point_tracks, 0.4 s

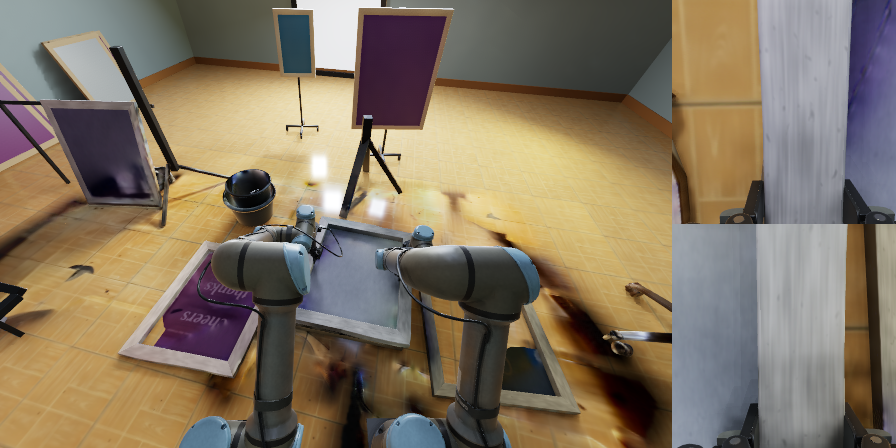R 318 254 1207, -2 70 71, 98 16 -13, 51. L -129 172 1268, -1 70 72, 97 17 -15, 51. Camera 1145, 2 -70 -71
0: (411.6, 263.9, 1.121)
1: (397.9, 278.2, 1.211)
2: (413.7, 281.1, 1.202)
10: (307.5, 243.6, 1.182)
11: (316.2, 261.2, 1.262)
12: (302.0, 258.3, 1.273)

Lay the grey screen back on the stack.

0: (410.5, 264.4, 1.127)
1: (401.2, 279.4, 1.214)
2: (408.1, 280.7, 1.210)
10: (306.8, 244.9, 1.189)
11: (311.4, 261.6, 1.272)
12: (305.3, 260.4, 1.277)
